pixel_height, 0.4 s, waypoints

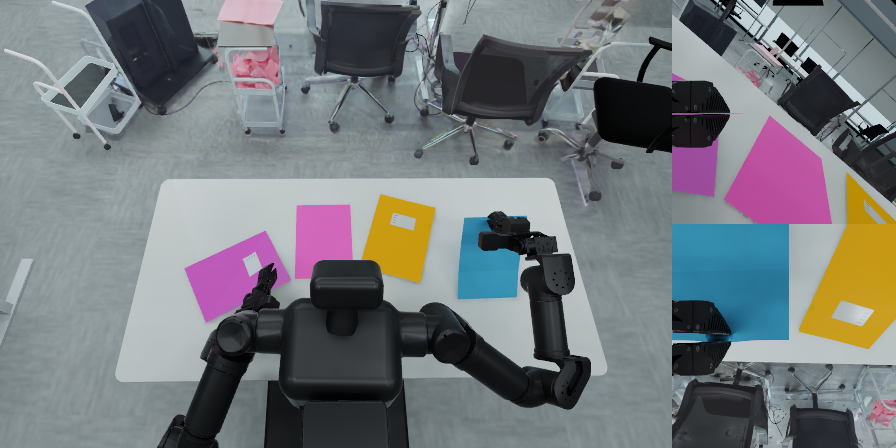R 521 1120 590, -4 75 66, -3 -66 75, 9. L -207 1271 480, 17 28 95, 64 70 -32, 1. Camera 1353, 1 89 45, 100 -1 0

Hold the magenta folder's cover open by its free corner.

R485199335541471509491 L266267081499515500499
